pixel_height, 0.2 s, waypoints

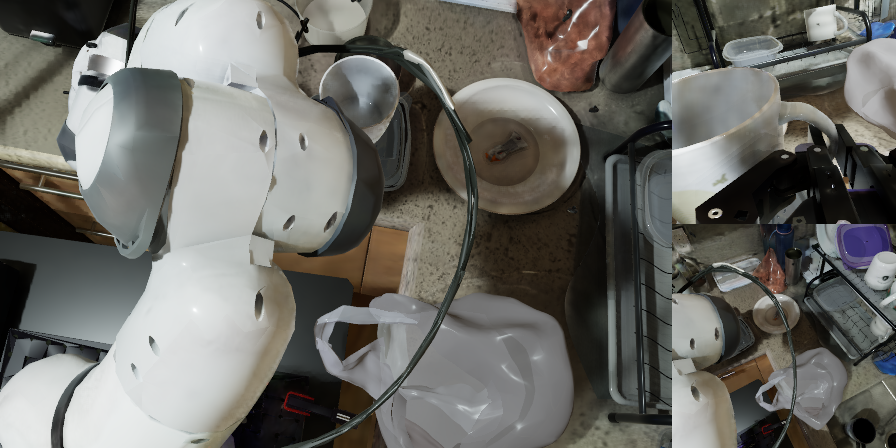R 0 870 351, 94 21 -28, -31 15 -94, 14. Camera 1036, 0 96 28, 100 0 0

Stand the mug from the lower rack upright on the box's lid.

R337165147500500500486
